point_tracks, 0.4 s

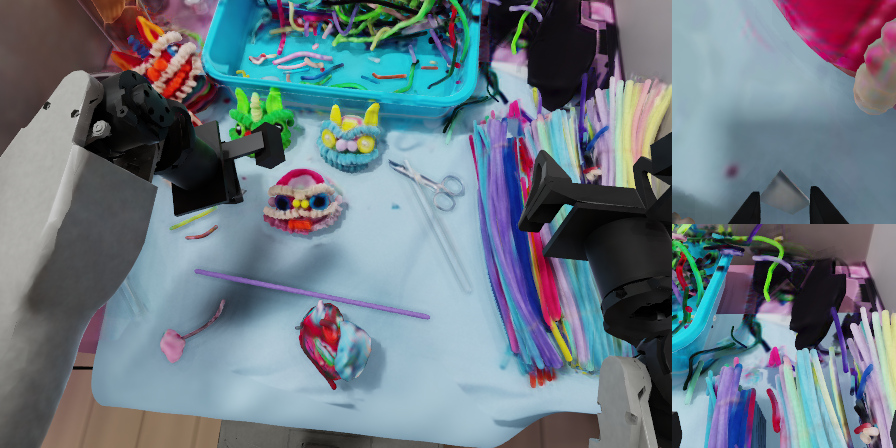R 245 -55 386, 11 -77 63, 99 9 -6, 89. L -140 -44 545, 23 24 94, 20 94 -29, 22. Camera 510, -4 -32 -95
0: (636.8, 271.7, 0.310)
1: (533.5, 161.5, 0.389)
2: (650.8, 171.3, 0.382)
10: (179.6, 156.4, 0.431)
11: (234.8, 205.7, 0.539)
12: (230.9, 177.7, 0.551)

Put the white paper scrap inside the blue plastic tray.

0: (638.4, 269.6, 0.308)
1: (534.3, 159.4, 0.387)
2: (652.1, 169.2, 0.381)
10: (179.8, 147.5, 0.419)
11: (235.3, 198.3, 0.527)
12: (232.2, 171.7, 0.538)
